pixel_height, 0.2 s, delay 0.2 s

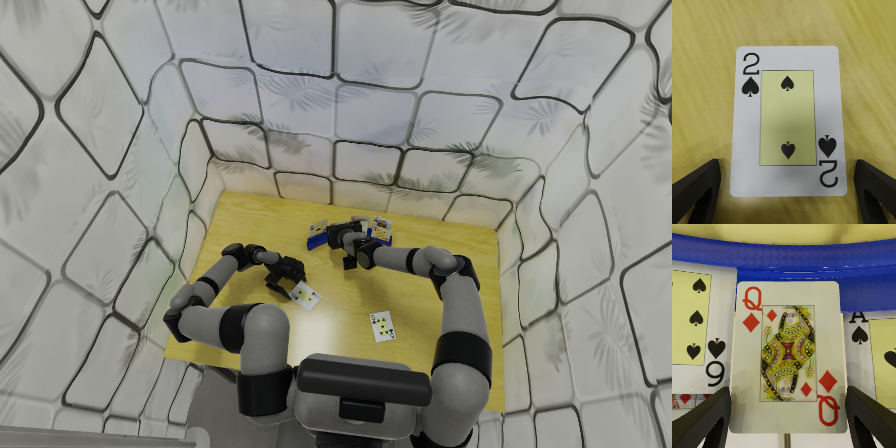R 43 1112 622, -17 65 74, -97 1 -23, 61. L -98 1197 446, 51 77 -38, -60 0 -80, 72. Camera 1210, 2 87 50, 100 -3 0

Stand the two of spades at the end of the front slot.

R341227098500500500495 L297288011500499500492
